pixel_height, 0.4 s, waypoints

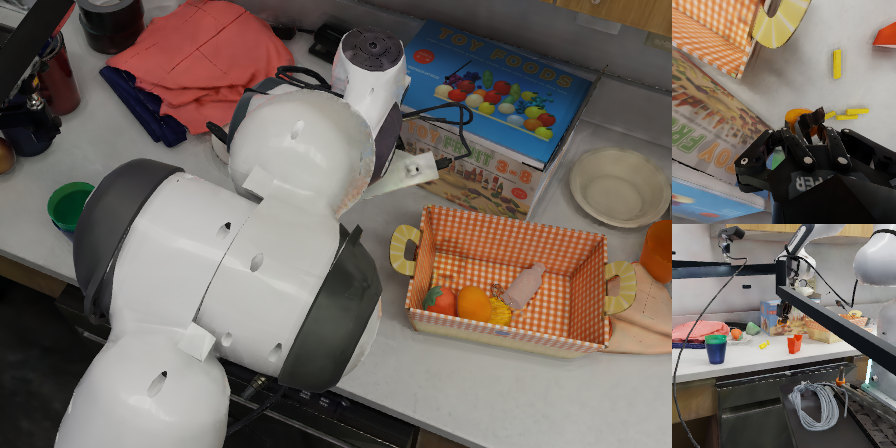R 26 967 713, -4 98 19, -95 2 -31, 46. Camera 1060, 0 84 55, 100 0 0

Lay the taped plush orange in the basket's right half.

R442190185497486490460
